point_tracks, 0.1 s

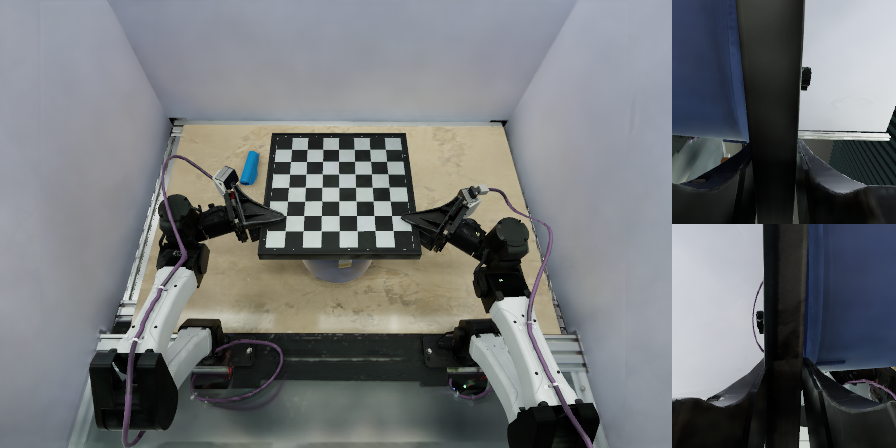R 147 -9 759, -81 -52 27, -2 48 88, 25. L -119 -10 760, 94 -30 18, 0 -51 -86, 23. Camera 958, 1 -48 -88
0: (460.4, 251.1, 0.727)
1: (409.7, 214.1, 0.740)
2: (405.6, 224.8, 0.779)
10: (220.0, 236.9, 0.739)
11: (276.7, 213.6, 0.741)
12: (279.6, 224.6, 0.778)

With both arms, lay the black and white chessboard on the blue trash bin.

0: (458.4, 252.7, 0.738)
1: (406.9, 219.9, 0.763)
2: (405.2, 224.8, 0.780)
10: (219.1, 240.4, 0.744)
11: (276.3, 220.7, 0.755)
12: (277.6, 225.3, 0.772)
